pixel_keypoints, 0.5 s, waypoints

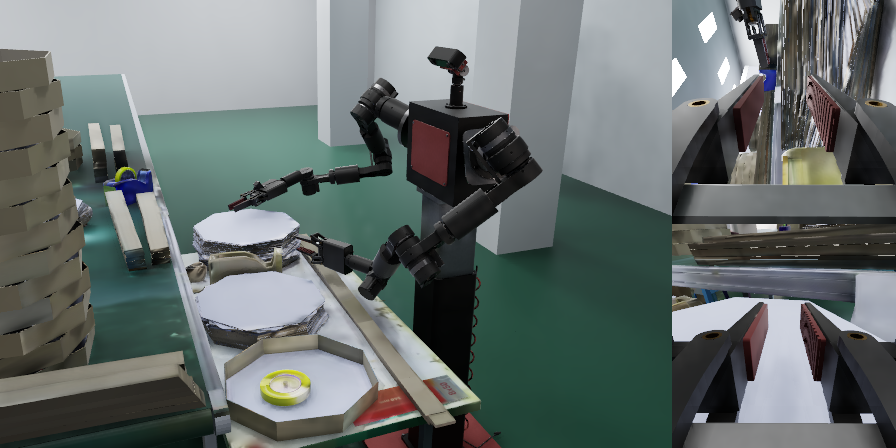R -379 -63 2340, -72 41 -56, -67 -20 72, 27. L -119 67 2142, -73 -22 64, 1 94 34, 36. Camera 921, 0 -94 -34

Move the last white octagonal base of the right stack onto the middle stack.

R412453529390476532383471536 L487538508462539509461513507
